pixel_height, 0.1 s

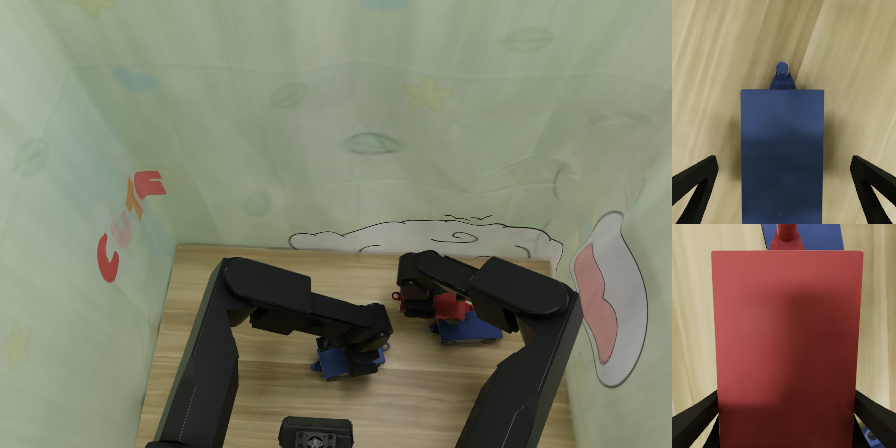R 205 1220 440, 33 94 -5, -15 0 -99, 72. L 9 1244 326, -37 92 -12, -28 1 96, 99. Camera 1319, -1 88 47, 100 1 0

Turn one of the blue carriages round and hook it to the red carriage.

R428301101500500500478 L347352077501500500500
